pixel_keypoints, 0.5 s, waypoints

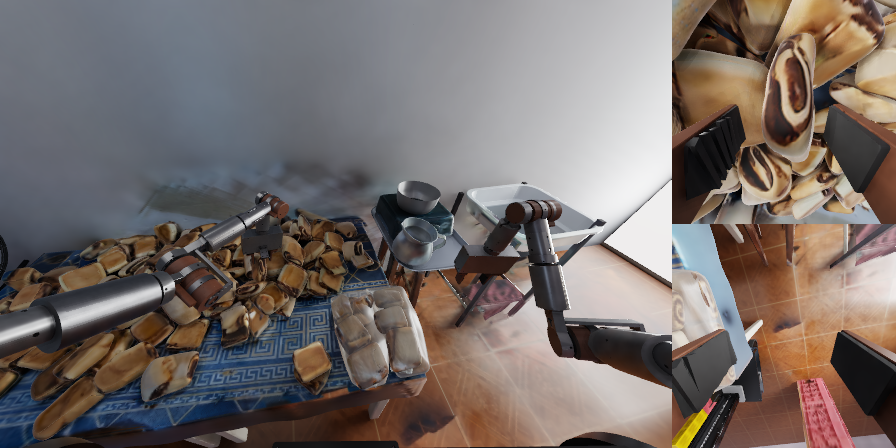R 453 185 724, 0 75 66, 100 1 -2, 72. L -304 140 879, -22 78 58, -86 12 -49, 57. Base. Camera 814, 0 -77 -63

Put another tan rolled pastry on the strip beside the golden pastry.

L426525517416560518433556511 B500500500
